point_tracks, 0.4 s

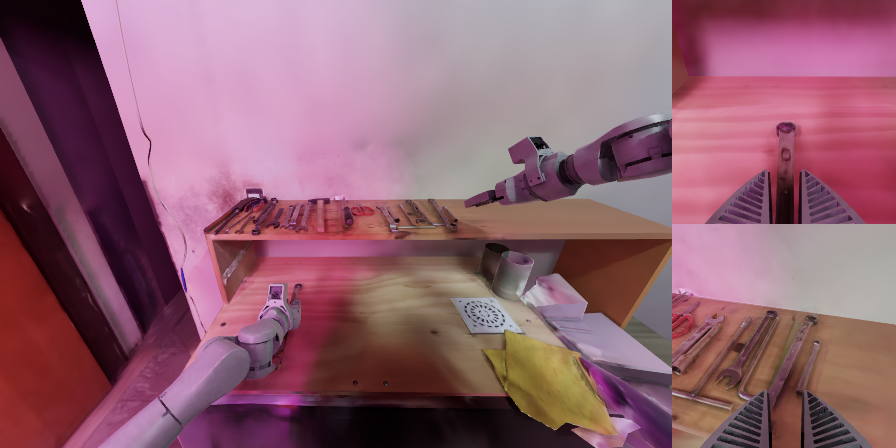R 385 -59 687, -21 17 96, 97 -11 23, 27. L -147 258 812, 2 5 100, 100 0 -2, 24. Base. Camera 611, -1 -91 -41
0: (513.0, 190.0, 0.571)
1: (467.2, 203.7, 0.681)
2: (481.3, 202.2, 0.692)
10: (282.9, 313.5, 0.693)
11: (298.2, 302.3, 0.812)
12: (284.8, 302.3, 0.813)
base: (0.000, 0.000, 0.000)

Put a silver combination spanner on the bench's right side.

0: (513.0, 190.1, 0.571)
1: (467.1, 203.7, 0.681)
2: (481.4, 202.2, 0.692)
10: (282.3, 312.3, 0.688)
11: (297.9, 301.6, 0.808)
12: (284.1, 301.5, 0.808)
